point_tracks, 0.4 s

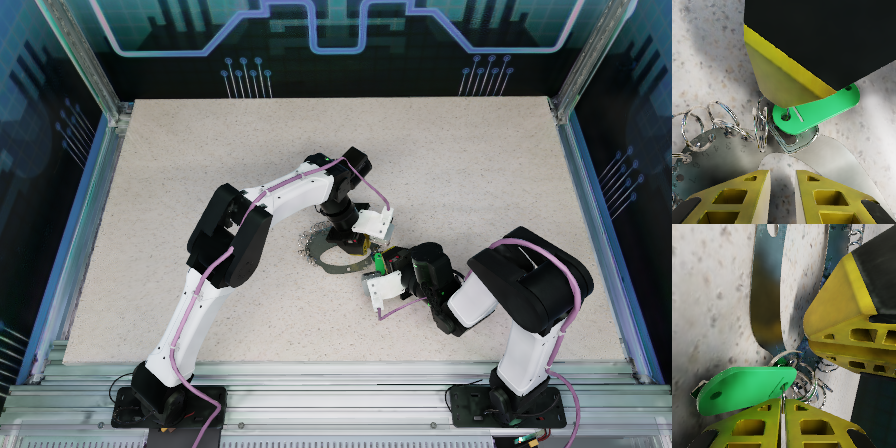R 109 69 1041, -46 -35 82, -26 -83 -50, 3. L 59 50 1051, 42 64 64, -37 77 -52, 15. Camera 953, -1 -50 -86
0: (421.0, 281.4, 0.944)
1: (388.3, 260.6, 1.047)
2: (386.0, 252.1, 1.036)
10: (340.2, 210.9, 0.973)
11: (360.7, 253.7, 1.042)
12: (366.2, 240.9, 1.060)

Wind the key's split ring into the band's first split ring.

0: (420.9, 281.3, 0.944)
1: (388.1, 260.0, 1.047)
2: (386.1, 252.6, 1.037)
10: (352.5, 209.1, 0.961)
11: (368.4, 250.8, 1.038)
12: (374.2, 237.7, 1.055)
